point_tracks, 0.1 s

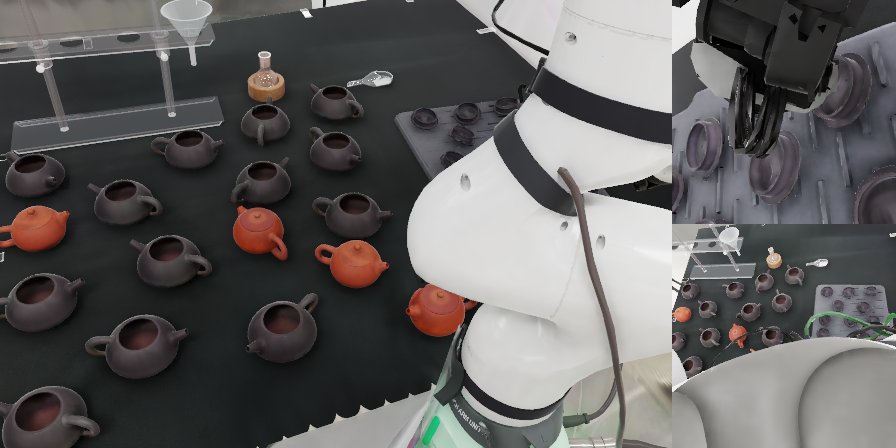R 458 -119 1002, -15 4 99, 99 -8 15, 67, tips -11 -85 261, -13 10 267, -38 -48 187, -55 -49 184, -73 -50 175. Camera 724, 4 -71 -70
0: (659.2, 139.9, 0.883)
1: (586.5, 154.5, 0.996)
2: (634.2, 151.2, 1.008)
3: (-0.011, -0.085, 0.261)
4: (-0.013, 0.010, 0.267)
5: (-0.038, -0.048, 0.187)
6: (-0.055, -0.049, 0.184)
7: (-0.073, -0.050, 0.175)

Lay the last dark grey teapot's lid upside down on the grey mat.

0: (679.1, 116.2, 0.835)
1: (600.7, 144.1, 0.946)
2: (654.5, 140.3, 0.958)
3: (-0.012, -0.084, 0.261)
4: (-0.013, 0.009, 0.267)
